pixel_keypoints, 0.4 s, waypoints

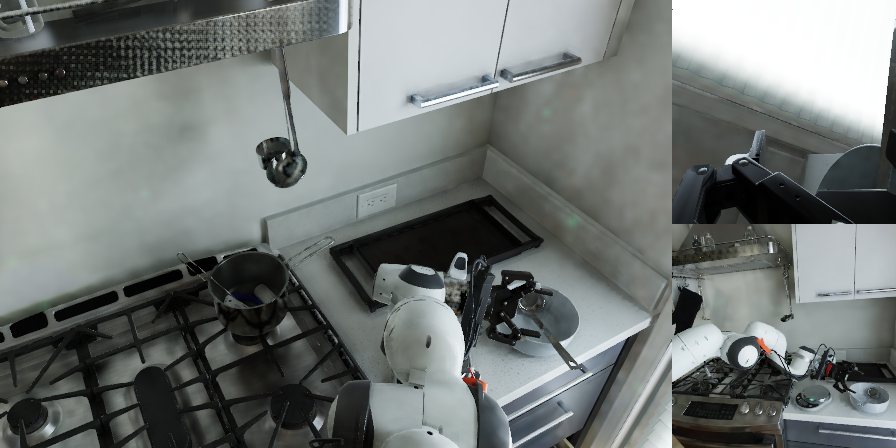R 420 180 1155, 98 19 -2, -18 95 25, 88. Camera 1035, 0 -76 -64

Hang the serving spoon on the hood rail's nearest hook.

R649658513711657518703696507
